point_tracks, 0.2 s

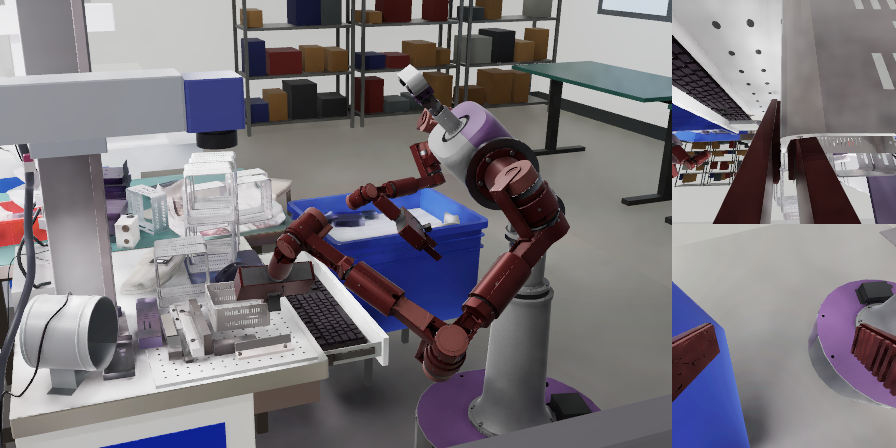R 321 85 2461, 73 63 28, 2 38 -92, 92. L -162 175 1737, -23 44 87, -95 8 -30, 3. Base. Camera 841, 0 -94 -34
0: (408.8, 226.8, 2.428)
1: (432.2, 243.1, 2.512)
2: (437.1, 257.2, 2.409)
10: (274.2, 280.4, 1.634)
11: (260.9, 300.7, 1.734)
12: (270.6, 299.6, 1.741)
base: (0.000, 0.000, 0.000)

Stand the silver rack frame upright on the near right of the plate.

0: (408.9, 226.8, 2.428)
1: (432.2, 243.1, 2.512)
2: (437.1, 257.2, 2.409)
10: (274.9, 268.0, 1.641)
11: (262.2, 287.7, 1.743)
12: (270.8, 288.8, 1.747)
